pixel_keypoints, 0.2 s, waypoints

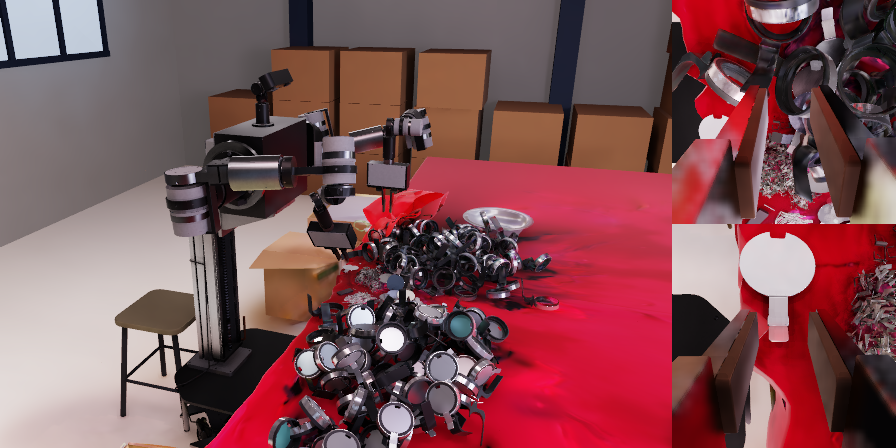R 22 111 1989, 28 62 74, 92 5 -40, 21. L 180 -54 2077, 0 94 34, 94 12 -32, 17. Camera 856, 0 -94 -34

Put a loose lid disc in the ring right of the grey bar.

R496517500500548501513550499 L552428500557478499545476501
